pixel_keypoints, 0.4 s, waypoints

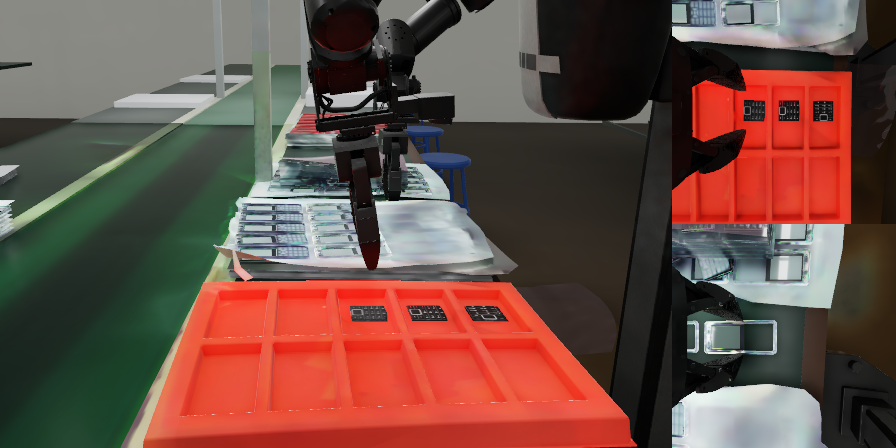R 123 -49 1500, -1 96 29, 7 29 -95, 53. L 45 44 891, 14 94 30, 5 30 -95, 61. Camera 397, 1 -96 -29

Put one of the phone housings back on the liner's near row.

R557386499553460495558470504 L521420500537566498530533503
